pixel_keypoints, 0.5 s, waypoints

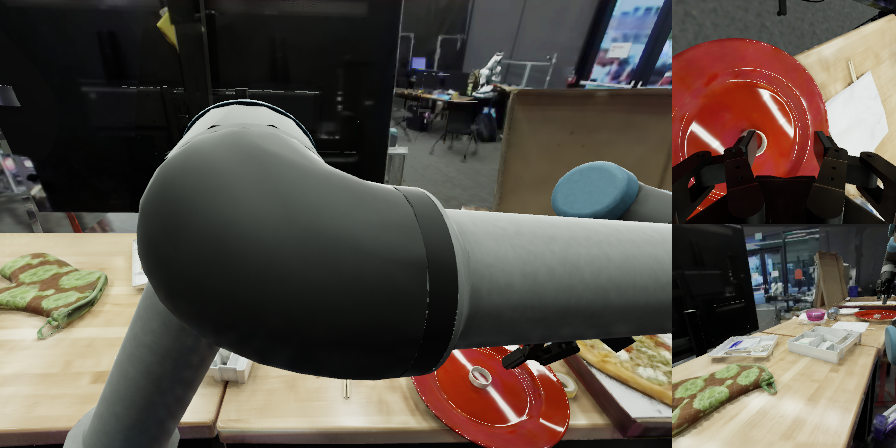R 256 197 520, -55 71 44, -77 -63 8, 51. Camera 518, 3 -88 -47

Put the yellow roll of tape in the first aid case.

R744620531718726494675672569
